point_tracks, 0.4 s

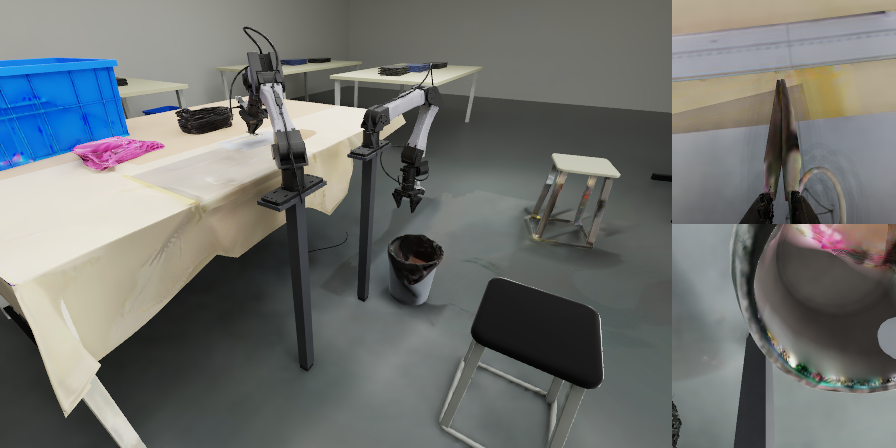R 323 -76 1530, -1 91 42, 64 33 -70, 81. L -358 -393 1396, -31 60 74, 73 -35 59, 10. Camera 1143, 0 -87 -50
0: (408.3, 182.9, 1.480)
1: (397.3, 204.6, 1.566)
2: (414.4, 211.0, 1.495)
10: (255.0, 106.8, 1.307)
11: (254.5, 130.4, 1.405)
12: (248.2, 131.7, 1.387)

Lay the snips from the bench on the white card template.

0: (397.9, 205.6, 1.537)
1: (389.0, 225.0, 1.626)
2: (404.8, 232.0, 1.556)
10: (255.6, 113.7, 1.320)
11: (256.8, 136.6, 1.422)
12: (247.4, 138.6, 1.395)
